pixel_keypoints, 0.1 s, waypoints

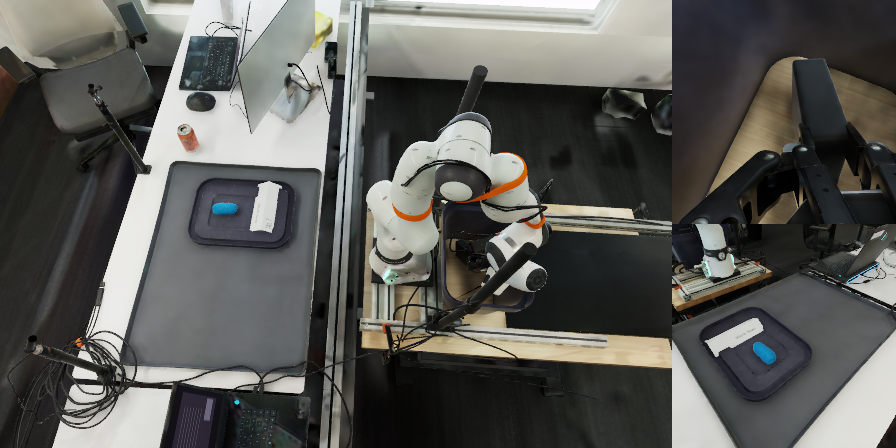R 483 111 1512, -19 -13 97, 95 -29 15, 27. Camera 1485, 1 -45 -89

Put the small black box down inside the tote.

R653563507632557509637554506
